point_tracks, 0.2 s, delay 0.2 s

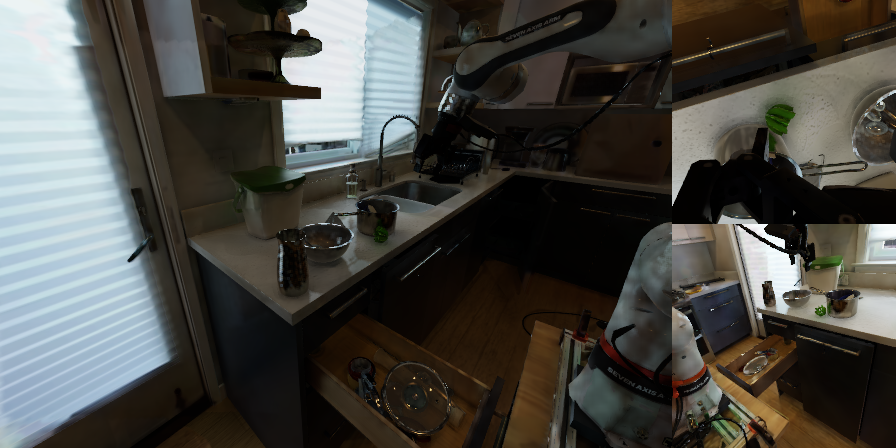R 269 -149 808, -31 87 39, -79 -1 -61, 89. Camera 443, 1 -93 -38
0: (444.3, 134.4, 0.762)
1: (435.7, 176.4, 0.842)
2: (414.4, 171.8, 0.775)

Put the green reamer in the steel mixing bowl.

0: (424.2, 158.3, 0.792)
1: (422.1, 194.0, 0.880)
2: (395.4, 193.8, 0.833)
